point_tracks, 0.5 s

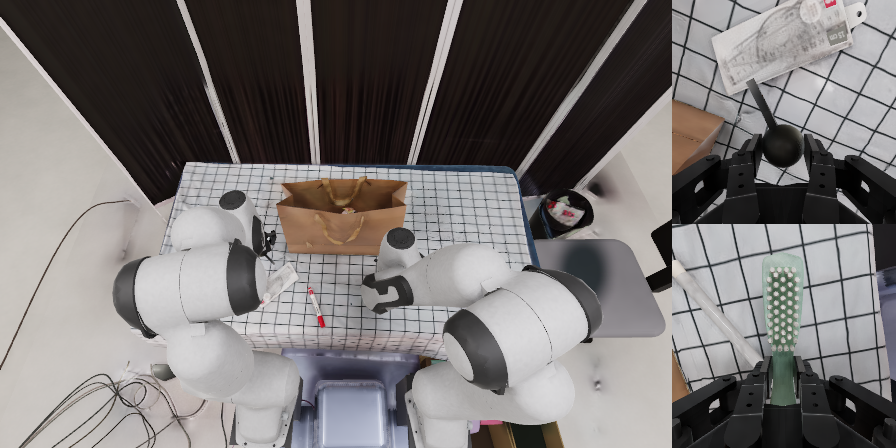R 163 199 1150, 2 50 86, -25 84 -48, 19. L -253 87 1202, 4 46 89, -94 31 -12, 37. Camera 1182, -1 -50 -86
0: (390.8, 271.1, 1.047)
1: (387.6, 280.1, 1.160)
2: (385.4, 291.2, 1.141)
10: (252.2, 234.5, 1.095)
11: (252.8, 252.5, 1.199)
12: (269.0, 247.1, 1.206)

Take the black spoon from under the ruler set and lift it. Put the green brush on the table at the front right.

0: (418.3, 269.2, 1.043)
1: (411.6, 281.1, 1.152)
2: (411.3, 286.9, 1.142)
10: (254.4, 242.4, 1.072)
11: (264.5, 259.6, 1.175)
12: (269.8, 256.3, 1.178)
